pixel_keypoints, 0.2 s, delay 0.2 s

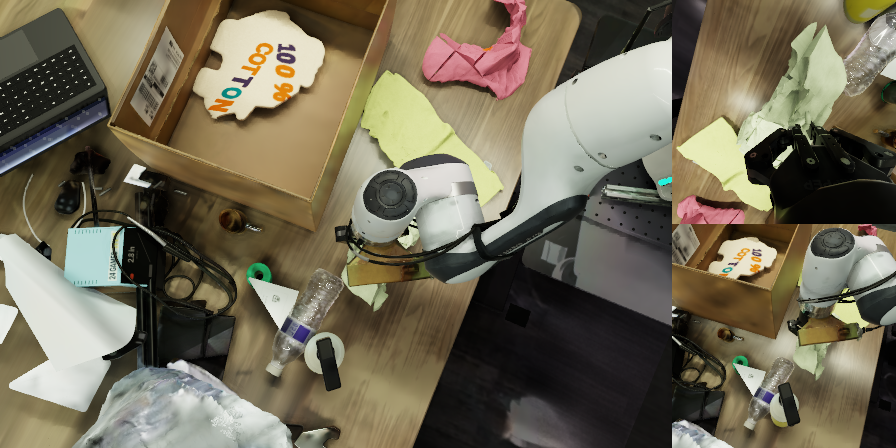R 61 28 1099, -3 20 98, -99 10 -5, 18. Camera 1153, 1 -20 -98

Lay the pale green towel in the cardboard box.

R569423385565451398553452399
